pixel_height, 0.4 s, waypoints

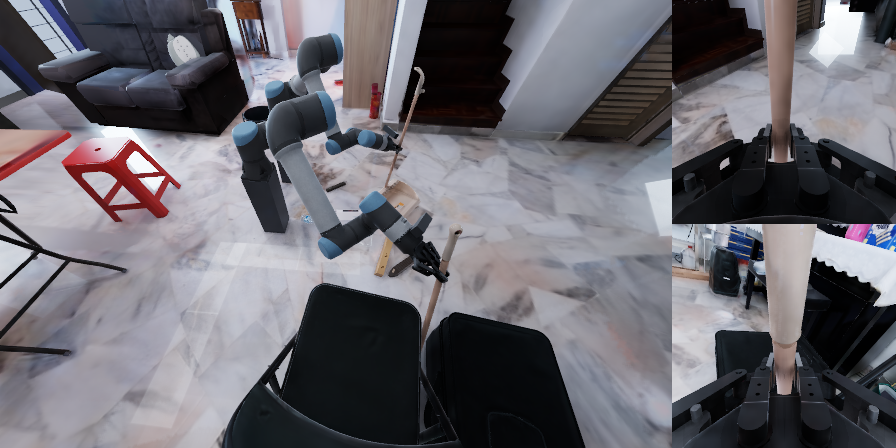R 299 559 257, 68 35 -64, -56 -30 -77, 18. L 355 682 1080, 75 47 47, 50 6 -86, 17. Camera 1162, 0 79 61, 100 0 0

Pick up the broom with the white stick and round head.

R471266659505495510482 L398148480500500500484
